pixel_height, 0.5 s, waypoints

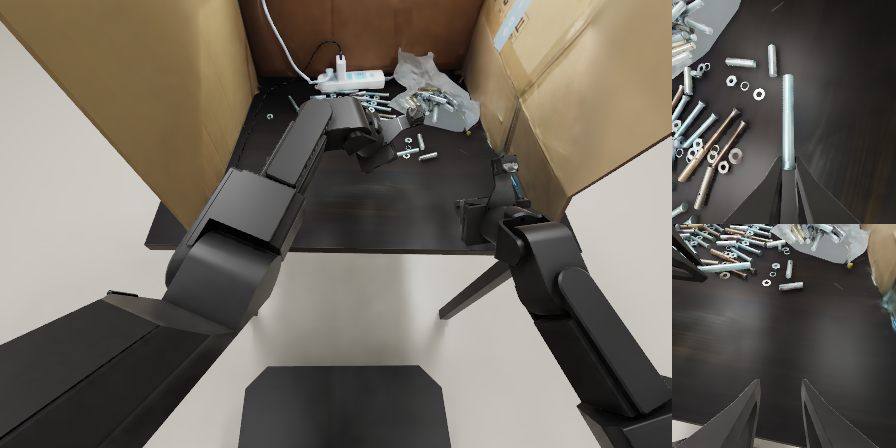R 241 456 302, -12 61 78, 99 0 15, 31. L 108 473 434, 51 80 32, 27 20 -94, 9. Base. Camera 555, 0 87 50, 100 0 0

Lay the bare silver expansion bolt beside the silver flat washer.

R467206098500500500501 L395166057476486507491 B500500500
